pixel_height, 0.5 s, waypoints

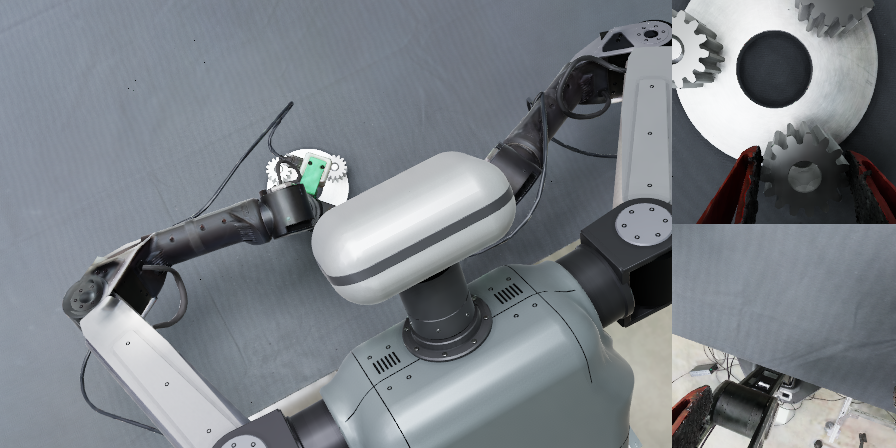R 180 1253 257, -20 96 -19, 73 28 63, 92. L -46 1317 323, 8 97 25, 95 1 -33, 42. Camera 1368, 0 97 23, 100 0 0

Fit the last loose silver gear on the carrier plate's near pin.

L308214042500500500458
